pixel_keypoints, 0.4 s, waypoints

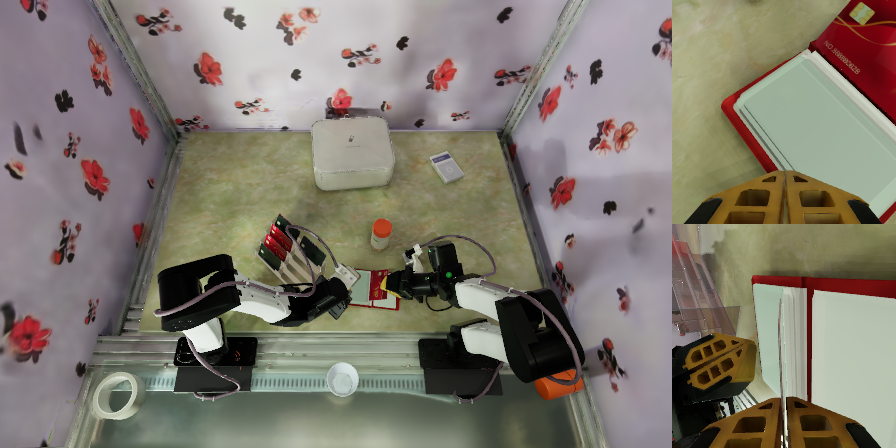R 131 167 979, -83 15 54, 53 49 69, 0. L 24 175 999, 51 -12 85, 71 62 -34, 0. Camera 977, 0 -50 -87

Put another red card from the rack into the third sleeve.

R592589500548591503549593498 L487615498513600497508592497
